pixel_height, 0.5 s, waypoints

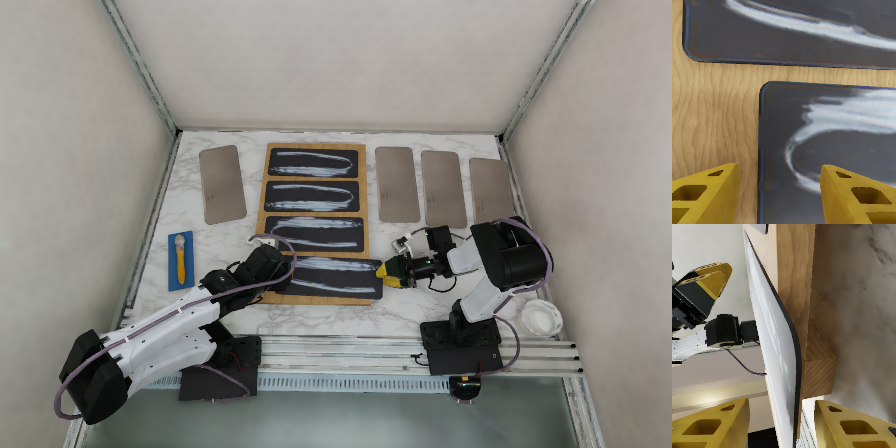R 130 929 364, -97 23 -12, 23 97 -1, 33. L -142 892 368, 22 79 57, 97 -22 -6, 40. Camera 979, 1 87 49, 100 -1 0

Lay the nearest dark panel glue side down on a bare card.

R380276051501500500499 L278270087500499500499
